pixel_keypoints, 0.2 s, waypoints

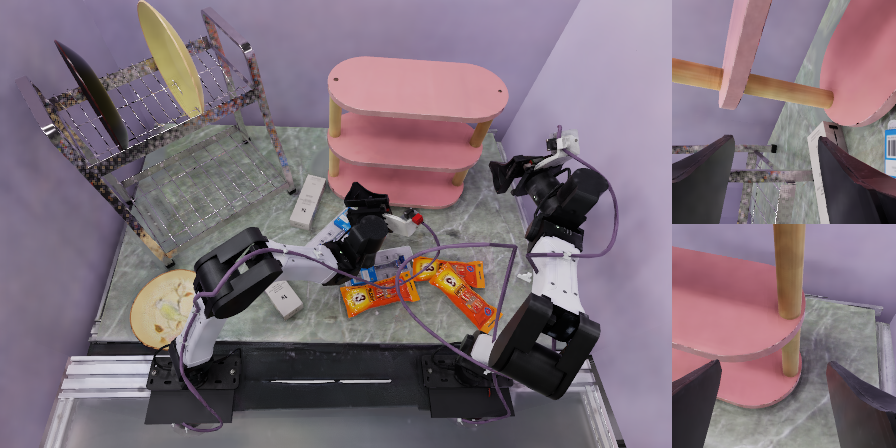R 384 -137 861, -25 -80 54, 97 -19 16, 74. L 62 -69 951, 21 -77 61, 31 64 70, 59. Camera 941, 2 -52 -85

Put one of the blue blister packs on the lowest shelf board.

R695498500647444516687440521 L506522509525487511512450517
